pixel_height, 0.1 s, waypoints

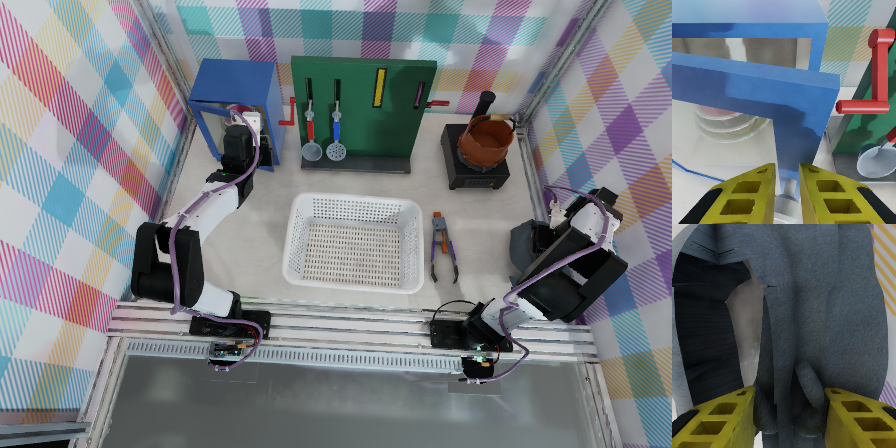R 552 865 367, 13 99 8, 96 -11 -27, 37. L -204 739 636, 4 41 91, 100 0 -5, 14. Camera 944, 0 89 46, 100 0 0

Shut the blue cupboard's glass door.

R539257061495500505483 L260128214507494499499
